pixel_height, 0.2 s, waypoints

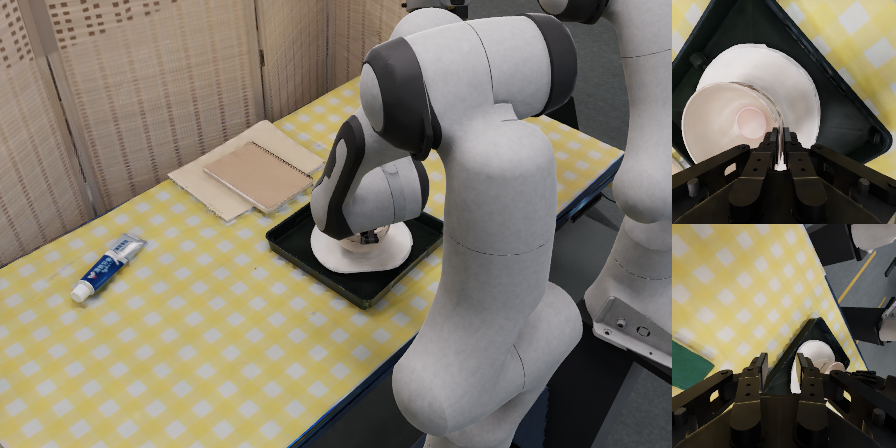R 201 792 1288, 4 82 -57, 5 -57 -82, 30. L 59 919 952, -1 97 23, 9 23 -97, 5. Camera 1008, 0 68 73, 100 0 0

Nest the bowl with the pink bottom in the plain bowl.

R429085215500500500501 L366236084499499501529
